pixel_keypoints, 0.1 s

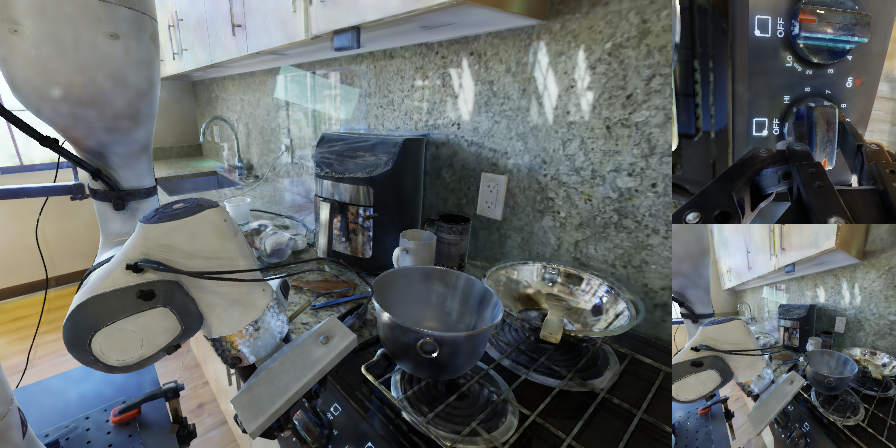R -42 276 471, 32 85 42, -74 50 -45, 30. Camera 443, -1 -94 -34

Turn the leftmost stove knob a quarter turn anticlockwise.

R436706508486770514450822497
